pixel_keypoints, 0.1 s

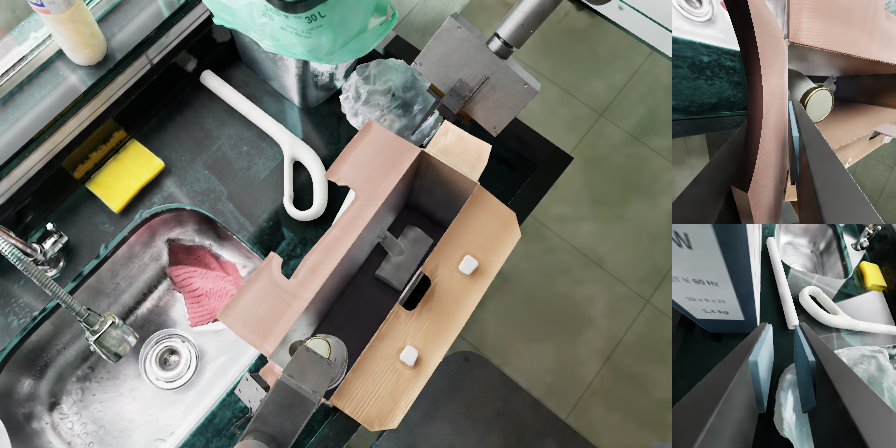R 131 -134 897, -55 64 55, -76 -65 0, 15. L -43 187 712, 18 -14 97, 51 -83 -22, 9. Camera 940, 0 -33 -94

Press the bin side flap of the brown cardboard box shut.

R653257493604365489588345490 L434815500468730501458753499
